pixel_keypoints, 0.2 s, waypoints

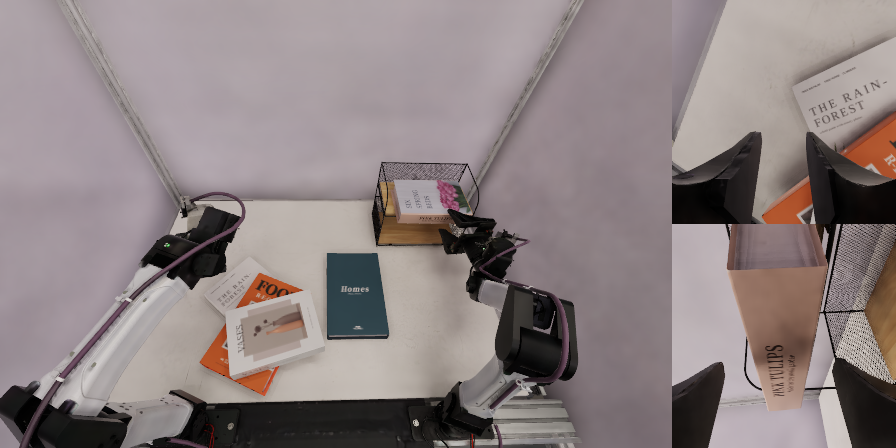R 342 -5 855, -12 -73 68, -4 69 73, 81. L -325 98 676, -53 -2 85, 84 -14 52, 36. Camera 836, 3 -64 -77

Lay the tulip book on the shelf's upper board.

R630549477619480474606519483 L372574500380557503350566497
